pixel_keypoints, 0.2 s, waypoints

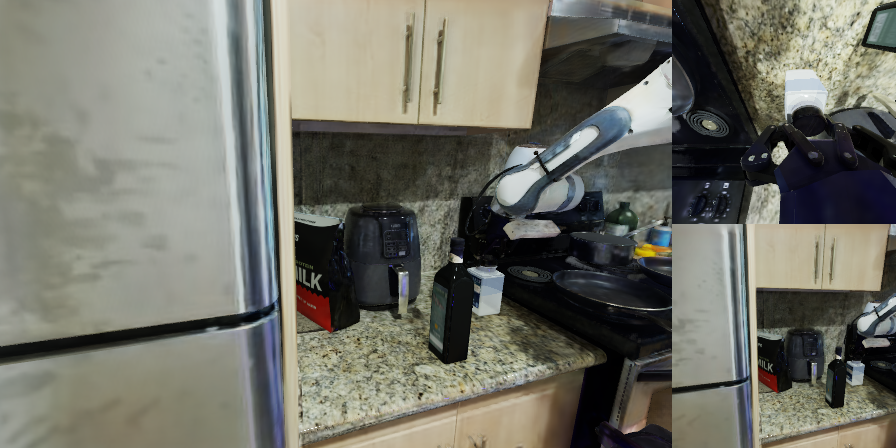R 446 113 853, -6 87 50, -98 4 -20, 56. Camera 439, 0 -98 -22

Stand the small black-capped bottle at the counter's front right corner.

R663506500654556496644558505
